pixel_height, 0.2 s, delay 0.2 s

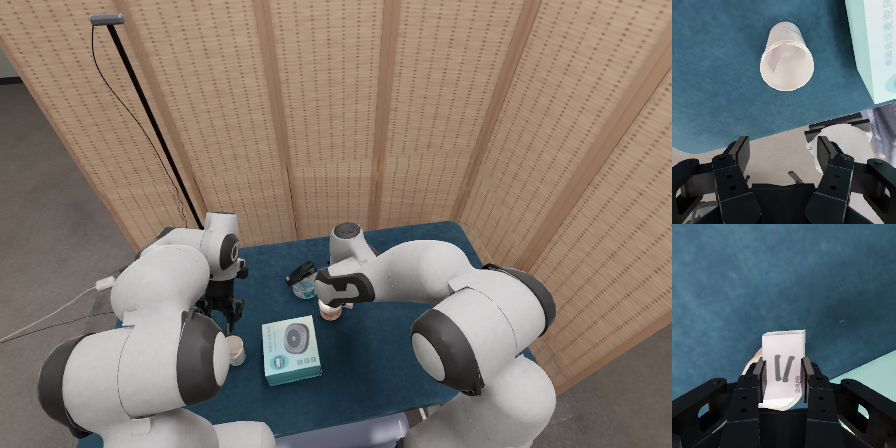R 21 962 570, -1 100 1, -29 0 -96, 27. L -337 893 436, -11 83 -55, 97 -2 -23, 58. Camera 1106, 0 73 68, 100 1 0

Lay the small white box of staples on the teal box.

R326307157499529499473 L218330214524522494510
